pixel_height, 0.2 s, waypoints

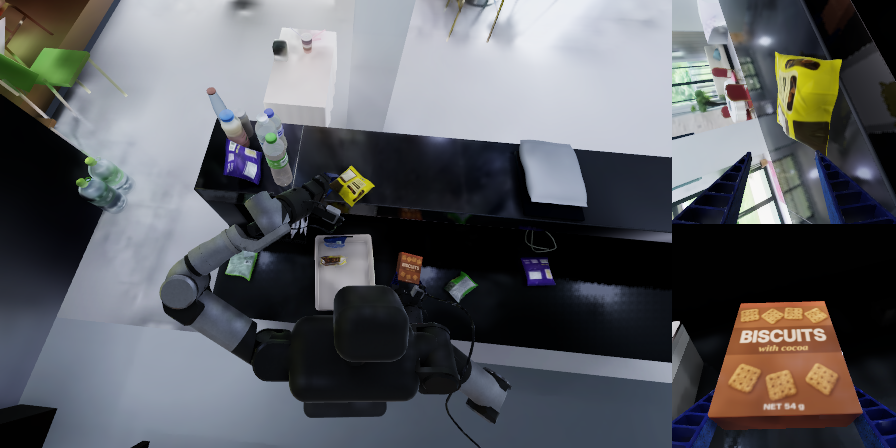R 322 1188 221, 12 30 95, 96 20 -18, 96. L 3 793 446, 62 50 60, -36 86 -35, 61. Camera 1281, 1 93 36, 100 -1 0

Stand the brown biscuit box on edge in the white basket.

R403272103504492501494 L334184489500500500501
